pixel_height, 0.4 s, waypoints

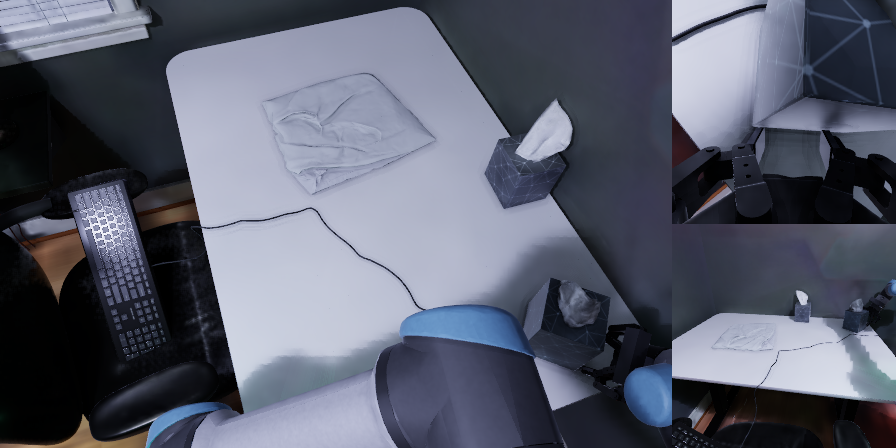R 483 927 281, -28 85 44, 35 -34 87, 50. Camera 961, 0 85 52, 100 0 0

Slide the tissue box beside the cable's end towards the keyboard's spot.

R577350034491508510499
